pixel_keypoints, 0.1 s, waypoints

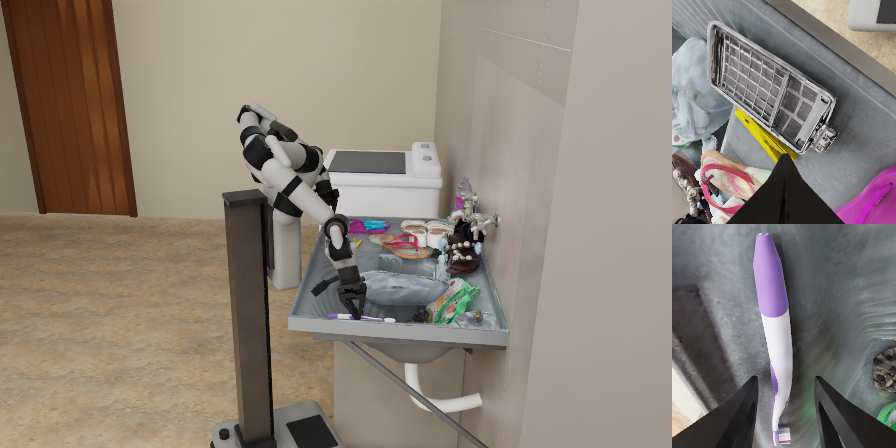R 60 245 1608, 23 97 9, 17 -13 98, 35. L -16 -22 2124, 24 95 -20, -32 27 91, 0. Base. Camera 792, 0 -94 -34

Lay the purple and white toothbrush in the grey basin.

R512571500521636511522633490 L488444500495492500496490500 B500500500
